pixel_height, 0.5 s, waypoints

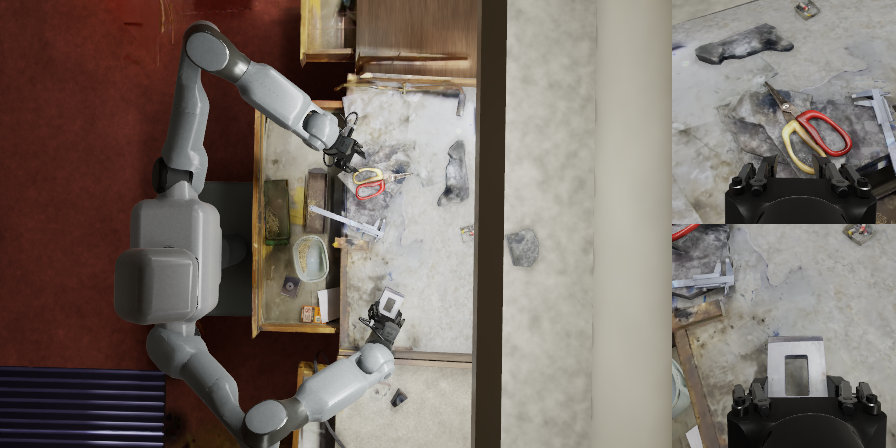R 201 1925 -227, 19 90 39, 90 -1 -43, 63. L 114 1887 197, 45 87 -21, -42 0 -91, 43. Camera 2004, 2 100 1, 100 -2 0

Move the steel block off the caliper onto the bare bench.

R389312034500502502459 L361164117500500500501
